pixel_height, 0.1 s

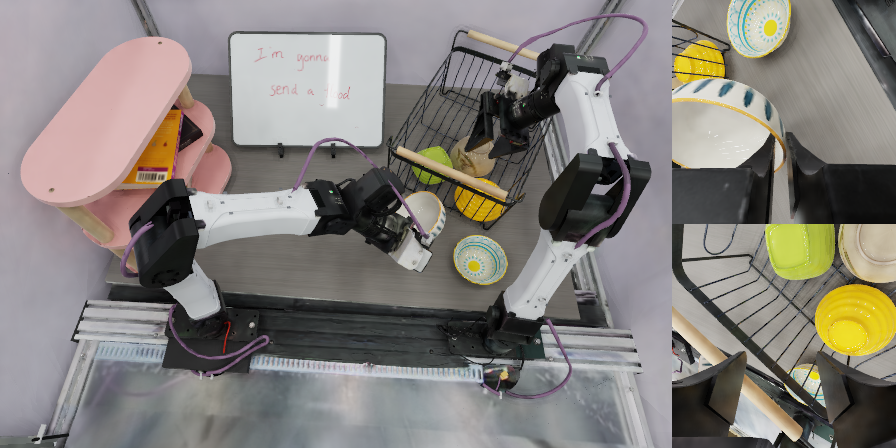R 324 686 548, -47 85 24, 88 46 10, 68. L 147 728 342, 75 66 -8, -50 47 -73, 6. Camera 887, 0 89 46, 100 0 0

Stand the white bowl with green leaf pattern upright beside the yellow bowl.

R487161168484483473500 L400252127506507530494
